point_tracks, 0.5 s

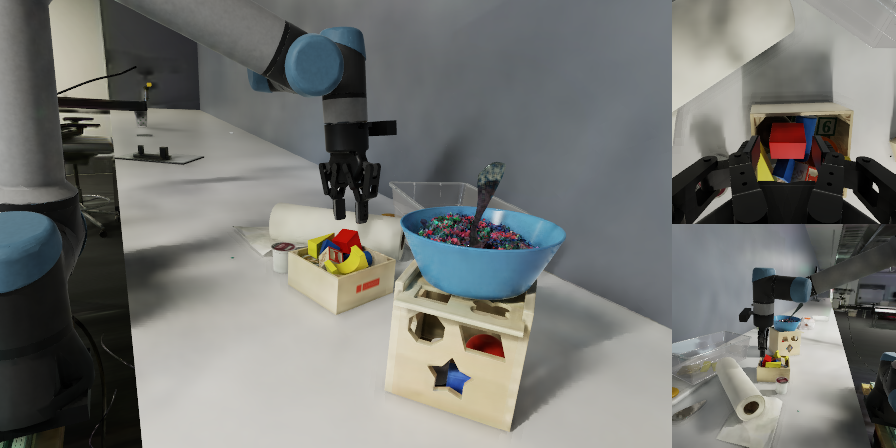R 25 -21 797, 5 98 20, 65 12 -75, 48. Camera 350, 5 -95 -31
0: (347.0, 143.9, 0.773)
1: (337.9, 210.6, 0.823)
2: (363.6, 214.4, 0.772)

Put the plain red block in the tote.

0: (347.5, 163.2, 0.777)
1: (338.2, 228.4, 0.826)
2: (363.8, 233.4, 0.775)
